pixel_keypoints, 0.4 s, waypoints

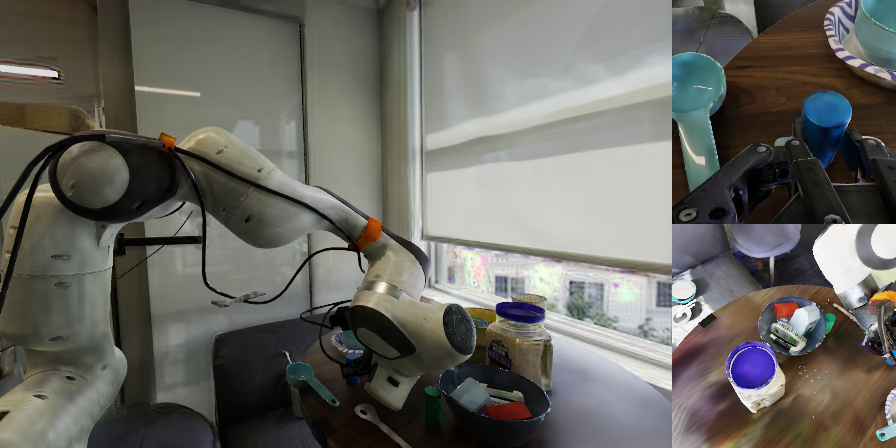R 38 318 714, -39 50 77, 88 -5 48, 29. Camera 397, -2 -100 -6

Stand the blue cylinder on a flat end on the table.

R545701500503723491532710509
